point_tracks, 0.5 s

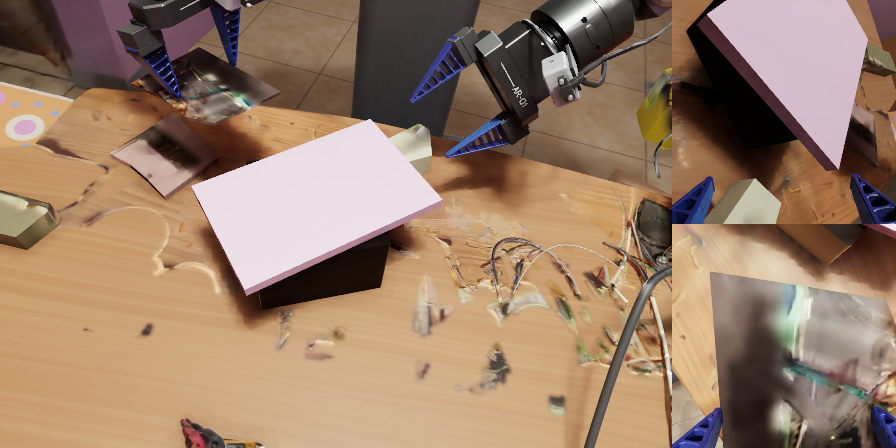R -157 -180 603, 15 70 69, -61 62 -50, 87. L 120 -118 599, -81 57 14, -58 -72 -39, 82. Camera 519, 4 -61 -79
0: (168.0, -29.6, 0.520)
1: (237.3, 55.3, 0.630)
2: (171.8, 97.0, 0.577)
10: (521.4, 64.0, 0.582)
11: (413.7, 91.0, 0.579)
12: (456.2, 158.4, 0.619)

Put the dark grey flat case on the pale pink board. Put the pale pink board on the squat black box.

0: (228.1, 15.5, 0.476)
1: (279.9, 105.5, 0.577)
2: (243.3, 137.6, 0.543)
10: (510.0, 42.2, 0.585)
11: (408.0, 86.4, 0.644)
12: (462.1, 145.9, 0.628)
